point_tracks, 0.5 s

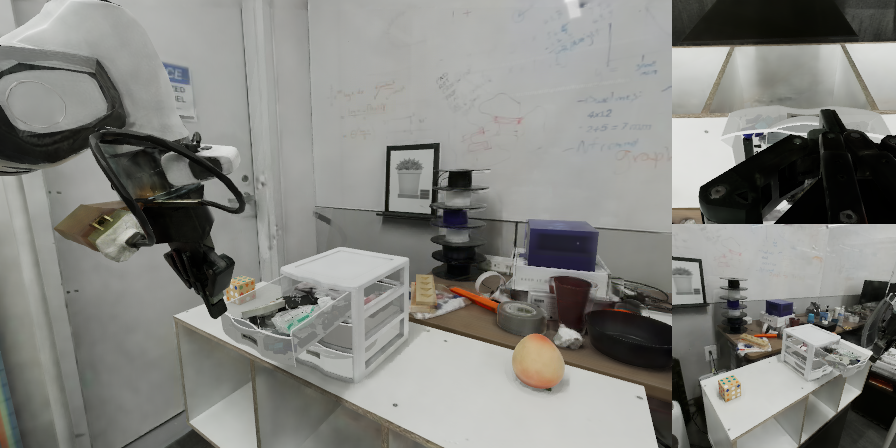R -159 111 442, 20 90 38, -78 -9 62, 0. Camera 366, -3 -98 -18
0: (182.6, 226.4, 0.396)
1: (220.9, 309.2, 0.435)
2: (212.5, 305.5, 0.448)

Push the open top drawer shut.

0: (183.5, 271.9, 0.392)
1: (228.0, 346.5, 0.437)
2: (219.3, 341.9, 0.449)
